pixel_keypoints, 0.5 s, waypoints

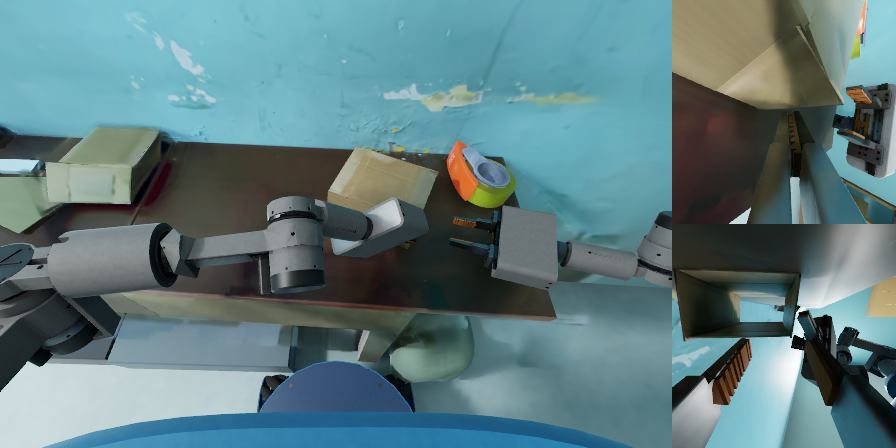R 230 15 548, -92 -21 34, -36 78 -51, 43. L 142 27 559, 67 14 73, 72 -39 -58, 0. Base. Head 0 57. Camera 545, 0 -54 -84

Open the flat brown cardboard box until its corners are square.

R694534500624494497619530503 L540507504579515504570521504 B500500500 E499500
